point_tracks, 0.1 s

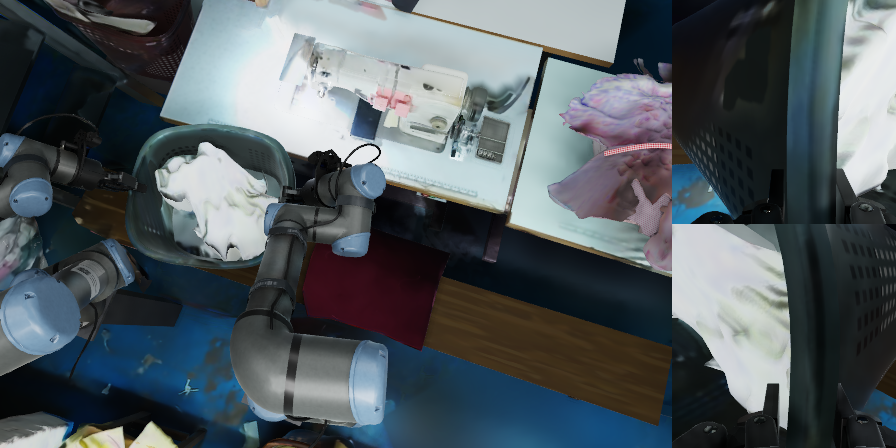R -123 -56 1321, -63 11 76, 77 18 61, 28. L -504 -90 1338, 64 22 74, 76 -6 -64, 26. Camera 2155, 0 -20 -98
0: (316.0, 194.6, 1.229)
1: (279.3, 200.0, 1.306)
2: (295.0, 204.0, 1.335)
10: (92.8, 175.7, 1.249)
11: (143.7, 188.0, 1.323)
12: (134.2, 189.9, 1.353)

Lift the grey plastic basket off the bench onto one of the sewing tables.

0: (316.7, 191.8, 1.219)
1: (284.0, 198.1, 1.304)
2: (290.5, 199.9, 1.316)
10: (91.5, 169.9, 1.239)
11: (140.1, 183.6, 1.321)
12: (135.9, 184.4, 1.334)
